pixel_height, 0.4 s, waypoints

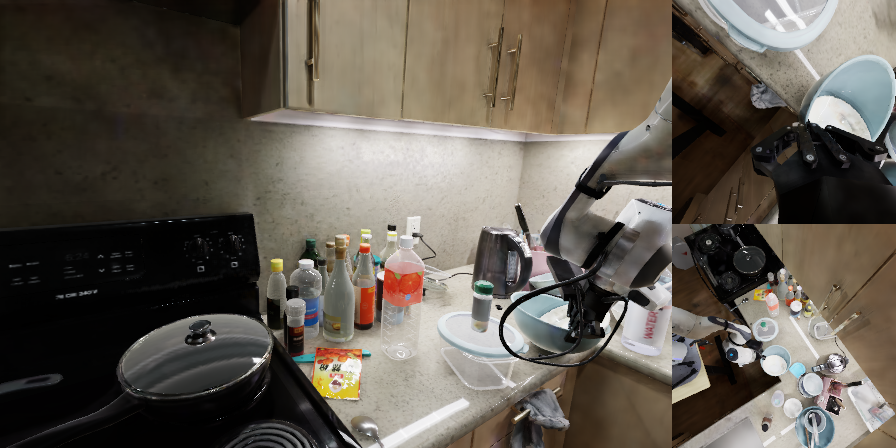R 552 395 685, -6 94 33, 26 -30 92, 4. Camera 490, 0 20 98, 100 -2 0

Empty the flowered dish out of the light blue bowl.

R569336089500499495496
